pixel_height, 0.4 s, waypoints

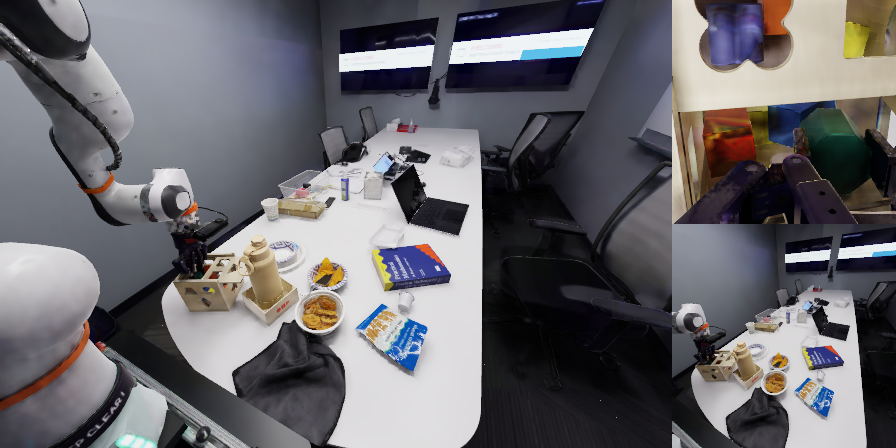R -484 523 564, -1 98 -20, -5 -20 -98, 37. Camera 641, -3 52 85, 100 5 0

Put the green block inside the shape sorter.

R197276119499500500512
